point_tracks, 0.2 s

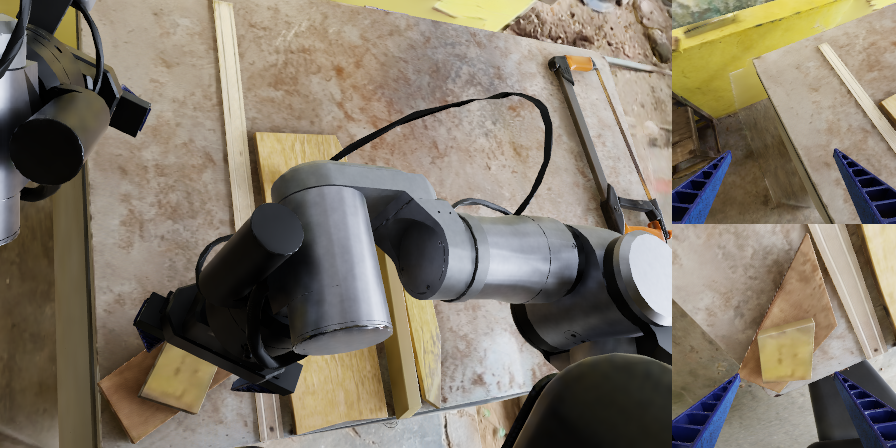R -144 144 627, -48 38 79, 83 48 28, 95. L -253 -152 577, -16 -39 91, 86 40 33, 103. Camera 706, 46 -31 -83
0: (237.4, 337.0, 0.532)
1: (144.6, 340.3, 0.611)
2: (244.8, 386.9, 0.642)
10: (31.1, 86.8, 0.468)
11: (131.0, 93.4, 0.597)
12: (0.8, 30.0, 0.557)

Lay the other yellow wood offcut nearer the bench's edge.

0: (231.8, 339.9, 0.539)
1: (140.3, 342.3, 0.618)
2: (239.6, 388.6, 0.650)
10: (31.1, 87.0, 0.468)
11: (131.0, 93.7, 0.597)
12: (0.6, 30.1, 0.557)
